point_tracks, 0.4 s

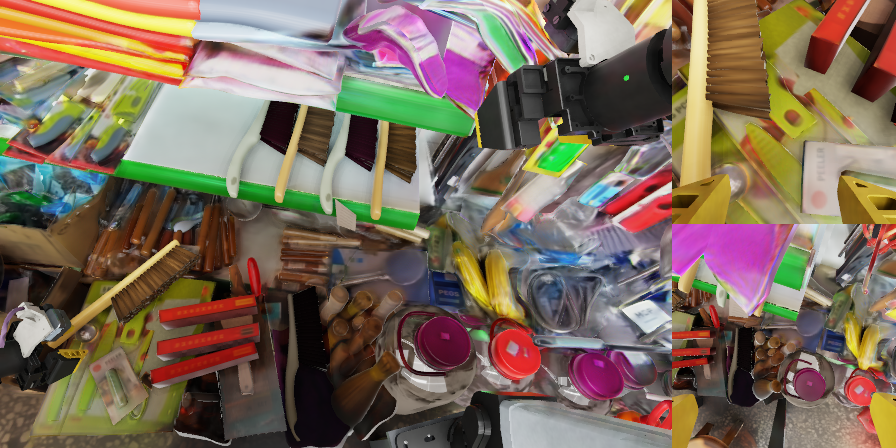R 203 -96 366, -23 8 97, 97 -9 24, 93. L -503 226 671, 45 2 89, 69 63 -36, 55. Camera 537, 13 -54 -83
0: (659.0, 76.3, 0.250)
1: (483.0, 133.5, 0.353)
2: (573.1, 130.9, 0.380)
10: (-9.3, 362.5, 0.564)
11: (82.4, 356.6, 0.657)
12: (65.9, 327.2, 0.684)

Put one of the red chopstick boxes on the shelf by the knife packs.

0: (659.1, 76.4, 0.250)
1: (483.1, 133.5, 0.353)
2: (573.2, 130.9, 0.380)
10: (8.7, 363.5, 0.547)
11: (92.3, 370.9, 0.642)
12: (81.5, 334.5, 0.670)
